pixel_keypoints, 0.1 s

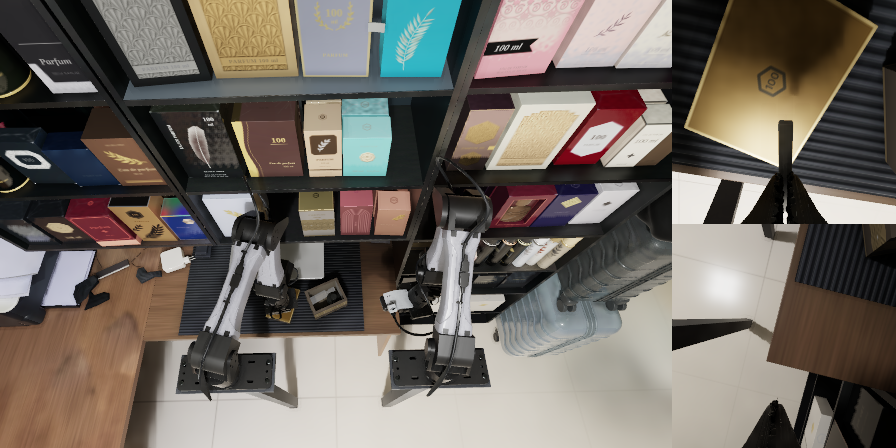R 196 255 1126, -31 54 79, -26 -84 48, 0. L -173 277 1269, 2 42 91, 98 -20 7, 5. Camera 1339, -2 -47 -88

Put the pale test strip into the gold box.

R585605500568635498564622502 L456600485462609489458610489
